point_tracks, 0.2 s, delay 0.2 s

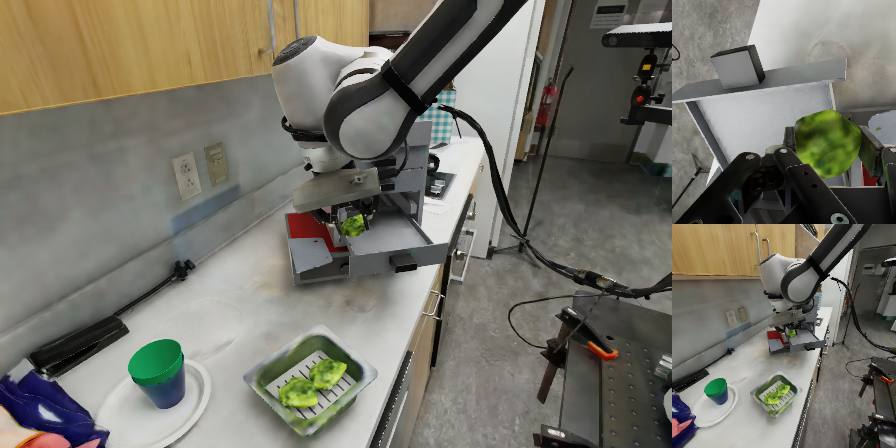R 35 6 693, 27 69 67, -96 20 18, 51. Camera 545, -3 -88 -47
0: (337.2, 180.3, 0.612)
1: (370.9, 223.3, 0.686)
2: (336.3, 230.5, 0.699)

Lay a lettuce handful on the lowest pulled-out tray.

0: (359.0, 185.0, 0.641)
1: (387.1, 222.2, 0.724)
2: (354.5, 231.4, 0.731)
